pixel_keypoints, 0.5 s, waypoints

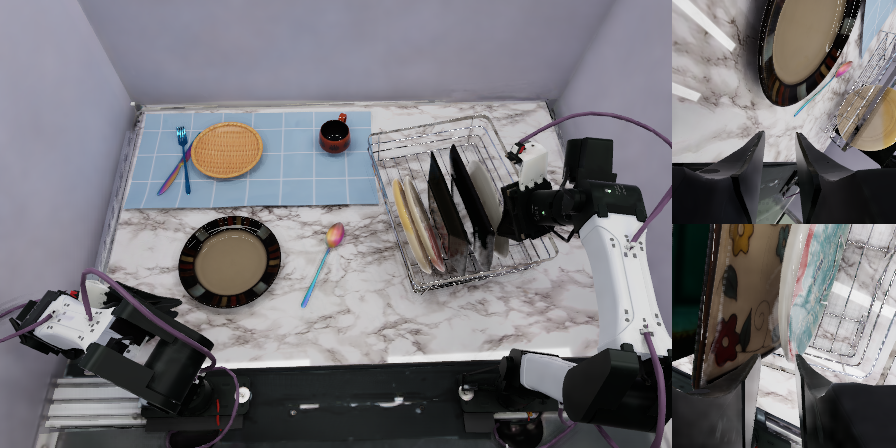R 319 1 867, -36 -4 93, 88 -34 32, 27. L -319 159 892, 37 -21 90, 32 -88 -34, 26. Camera 953, 1 -50 -86

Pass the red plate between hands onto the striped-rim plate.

R700497560647497555663487551 L286663500337607499333640501
